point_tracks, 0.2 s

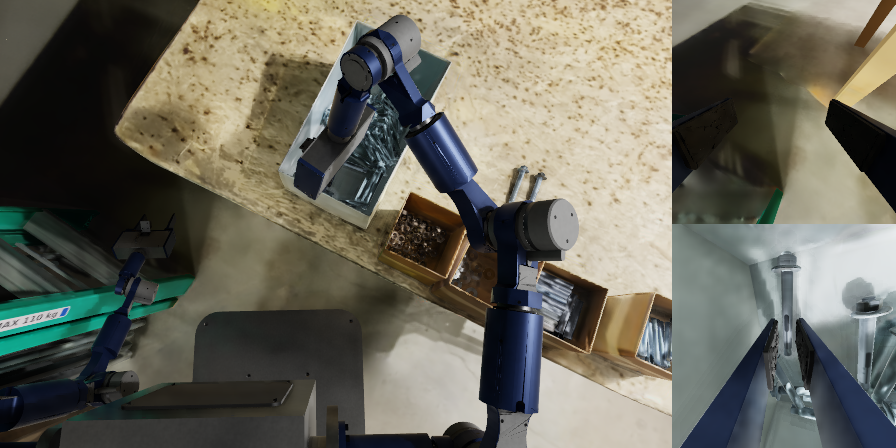R -26 -75 746, -18 36 92, 54 -74 40, 15. L -579 -15 1294, -3 -59 81, 100 -2 2, 86. Base. Camera 735, 0 -22 -97
0: (333.3, 151.0, 0.636)
1: (317.0, 191.0, 0.740)
2: (327.3, 177.9, 0.753)
10: (146.2, 242.2, 1.197)
11: (175.6, 218.9, 1.295)
12: (142.8, 219.7, 1.292)
base: (0.000, 0.000, 0.000)

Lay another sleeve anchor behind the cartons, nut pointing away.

0: (332.8, 152.4, 0.640)
1: (316.7, 191.9, 0.743)
2: (326.9, 179.0, 0.757)
10: (146.3, 242.1, 1.197)
11: (175.6, 218.9, 1.295)
12: (142.9, 219.6, 1.292)
